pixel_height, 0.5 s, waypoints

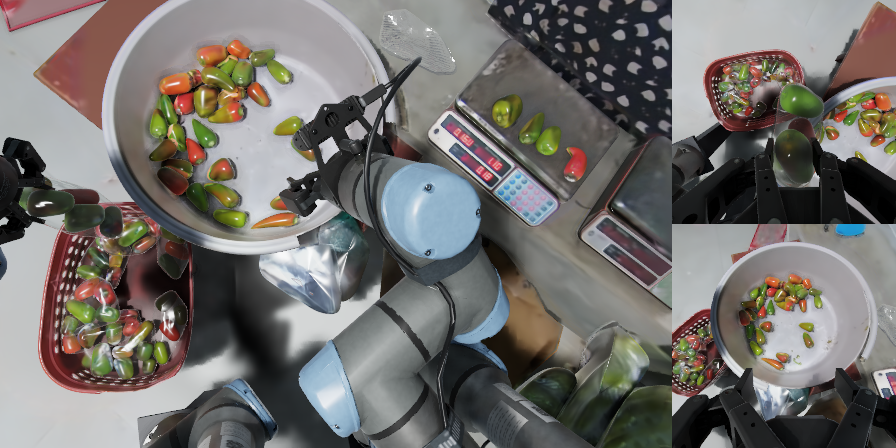R 32 645 201, -28 87 40, 81 -1 59, 88. L -364 694 149, 1 100 3, 20 -3 98, 42. Camera 1290, 9 98 18, 100 -9 0

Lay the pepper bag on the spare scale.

R154199585508424501500 L039204596500500500460
